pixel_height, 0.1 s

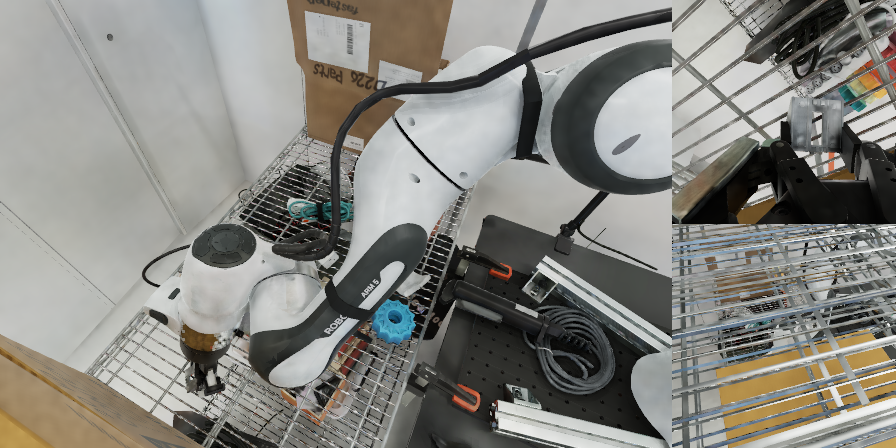R -239 656 181, -31 94 -15, 44 0 -90, 42. Camera 679, 0 78 62, 100 0 0

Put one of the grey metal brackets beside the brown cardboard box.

R200372020500501500460
